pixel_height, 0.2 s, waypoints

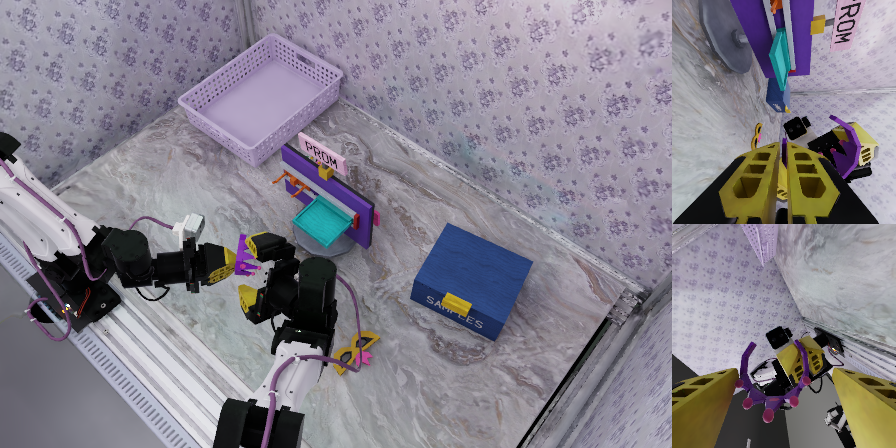R -158 873 508, -72 21 67, -20 86 -47, 92. L -189 899 532, 96 17 20, 18 -98 -5, 4. Camera 1057, 0 82 57, 100 1 0

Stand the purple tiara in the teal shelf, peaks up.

R247259192504502499501 L234263157500500501496
